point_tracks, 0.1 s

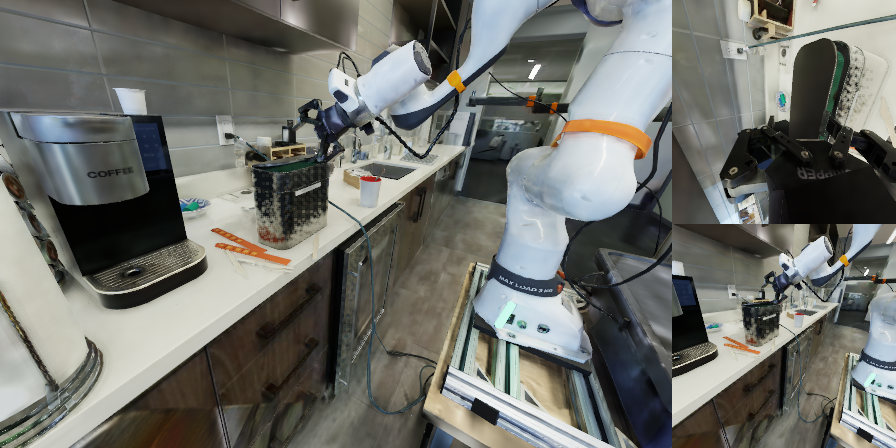R -93 -213 685, -76 31 57, 45 89 12, 88. Camera 354, 5 -91 -40
0: (335.4, 121.5, 0.617)
1: (292.4, 126.9, 0.679)
2: (310.9, 163.7, 0.691)

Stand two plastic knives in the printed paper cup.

0: (340.8, 124.7, 0.614)
1: (297.8, 128.9, 0.678)
2: (315.2, 166.1, 0.690)
